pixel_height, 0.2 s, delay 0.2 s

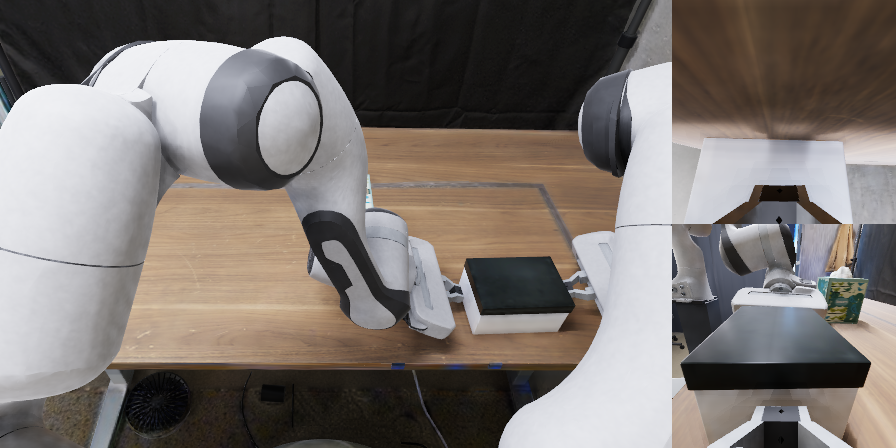R 441 661 527, -92 40 2, 1 -4 100, 0. L 236 674 523, 92 38 3, -5 3 100, 0. Camera 715, 2 69 72, 100 -3 0

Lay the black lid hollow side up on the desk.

R575285074496496519500 L458284073504501483500
